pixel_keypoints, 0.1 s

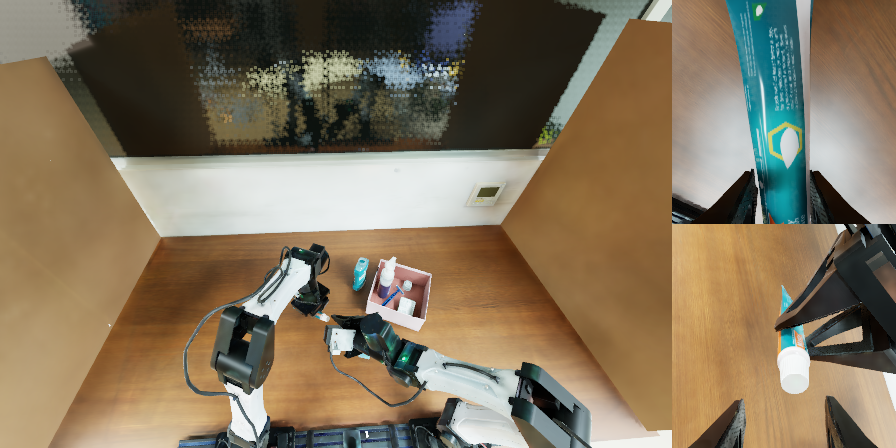R -3 293 750, -69 -8 72, 15 -99 3, 38. L -63 276 801, 12 77 62, 63 -54 56, 25. Camera 897, 1 -70 -71

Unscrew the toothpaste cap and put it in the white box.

R531671501493664484504631515 L473597500484626496476638504
